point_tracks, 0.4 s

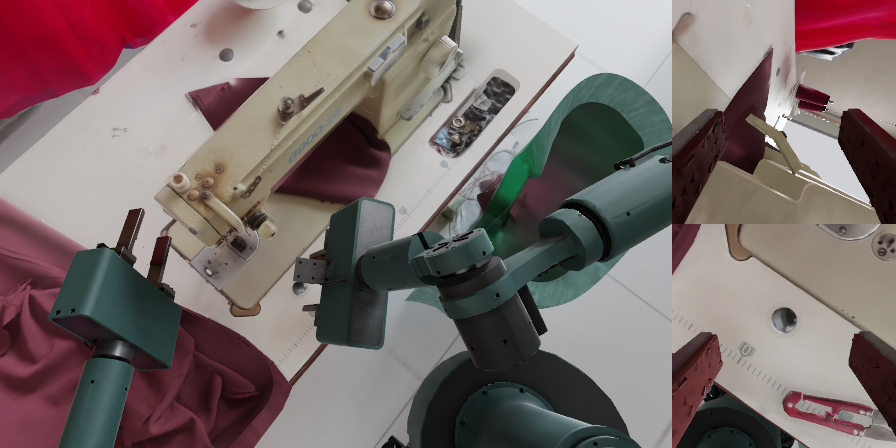R -26 76 617, -44 19 88, 12 -96 27, 58. L -227 11 582, 2 -82 58, -25 -56 -79, 50. Camera 687, 0 -27 -96
0: (360.7, 273.1, 0.512)
1: (312.0, 313.3, 0.607)
2: (319.7, 253.4, 0.628)
10: (121.7, 326.0, 0.513)
11: (132.1, 216.6, 0.554)
12: (164.4, 248.3, 0.609)

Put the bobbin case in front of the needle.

0: (364.3, 272.6, 0.507)
1: (315.0, 314.5, 0.602)
2: (322.5, 252.6, 0.624)
10: (121.5, 325.9, 0.512)
11: (131.9, 216.4, 0.554)
12: (164.5, 248.4, 0.609)
